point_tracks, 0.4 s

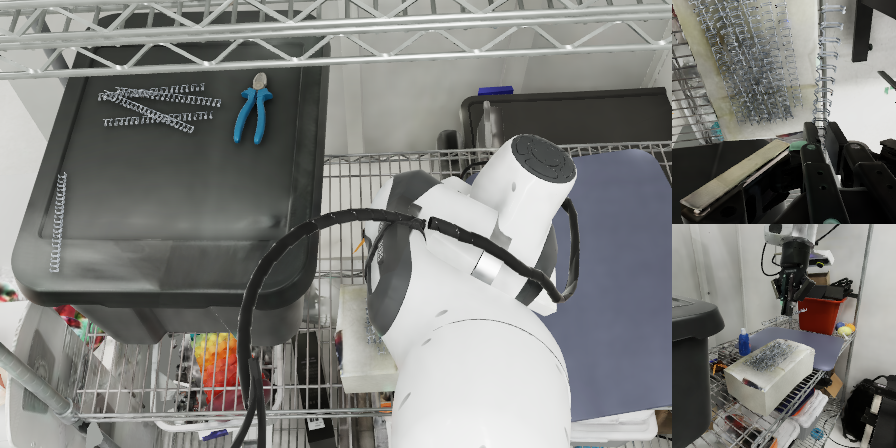R 129 118 978, -21 54 82, -12 81 -57, 12. Camera 1150, -6 -54 -84
0: (461.5, 267.7, 0.880)
1: (430.9, 300.1, 0.987)
2: (429.8, 320.7, 0.969)

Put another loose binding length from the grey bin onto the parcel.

0: (455.4, 287.8, 0.969)
1: (424.6, 321.0, 1.069)
2: (427.5, 333.3, 1.058)
